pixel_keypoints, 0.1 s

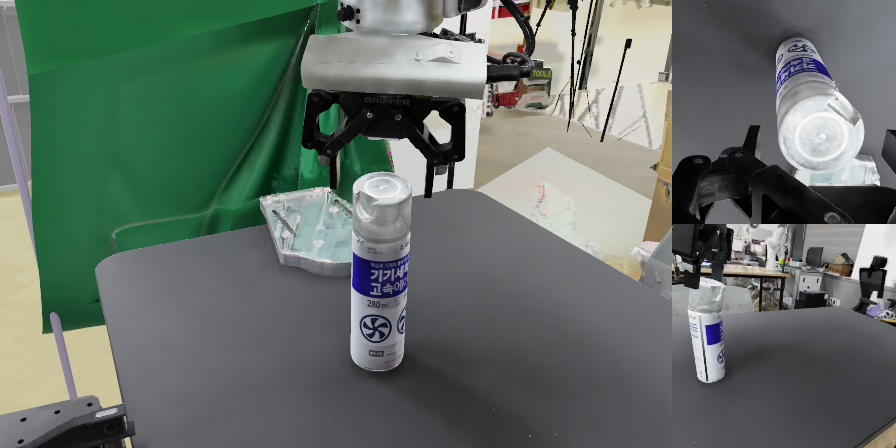R 45 -33 608, 0 81 59, -99 -9 13, 88. Camera 442, 0 -90 -43

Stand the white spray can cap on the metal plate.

R549302503599475506493461508
